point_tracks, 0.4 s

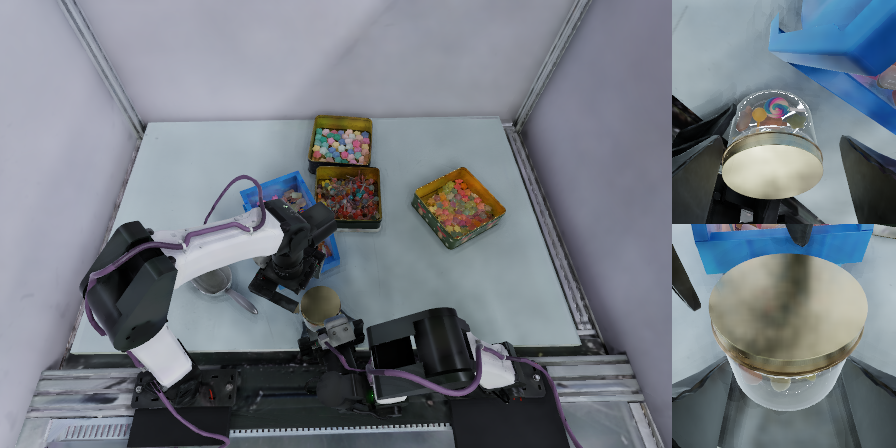R -27 209 854, -32 -76 56, 95 -27 16, 80. L -70 142 833, -10 49 86, 45 -76 48, 84. Camera 859, 1 -53 -85
0: (341.6, 373.5, 0.786)
1: (301.7, 326.9, 0.846)
2: (345.5, 312.6, 0.862)
10: (304.4, 268.5, 0.730)
11: (314.5, 270.9, 0.858)
12: (290.7, 311.9, 0.808)

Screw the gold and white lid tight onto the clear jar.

0: (341.7, 373.5, 0.786)
1: (310.6, 324.0, 0.849)
2: (336.8, 315.4, 0.859)
10: (302.4, 271.7, 0.726)
11: (312.3, 273.5, 0.855)
12: (289.3, 315.6, 0.804)
